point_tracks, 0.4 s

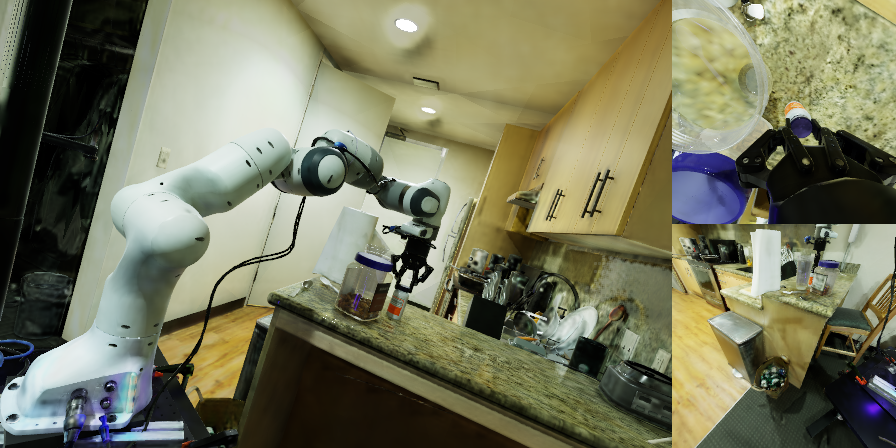R 214 201 1163, -30 95 9, 95 30 8, 40. Camera 328, 30 -95 -9
0: (415.9, 251.8, 1.153)
1: (394.8, 284.9, 1.161)
2: (412.5, 290.2, 1.165)

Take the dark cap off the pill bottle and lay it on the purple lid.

0: (415.1, 253.5, 1.152)
1: (400.9, 289.1, 1.156)
2: (404.7, 289.4, 1.170)
